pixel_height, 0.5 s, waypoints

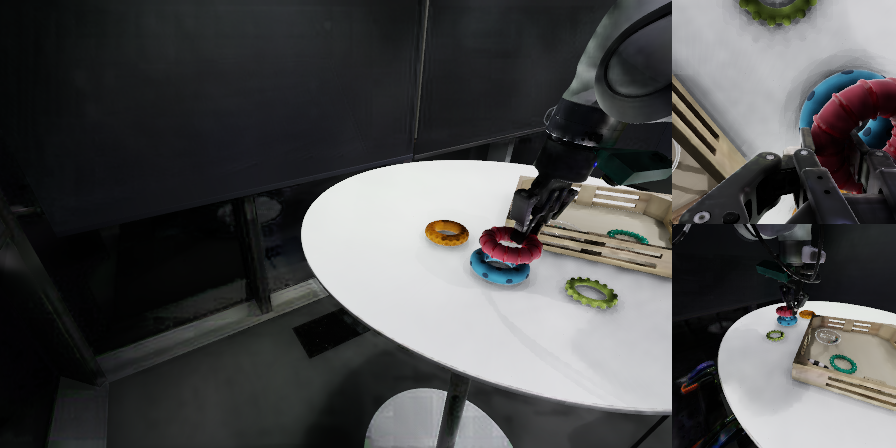R 316 293 484, -18 98 5, -88 -14 -46, 29. Camera 360, -2 47 88, 100 4 0

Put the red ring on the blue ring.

R518235064499498502471
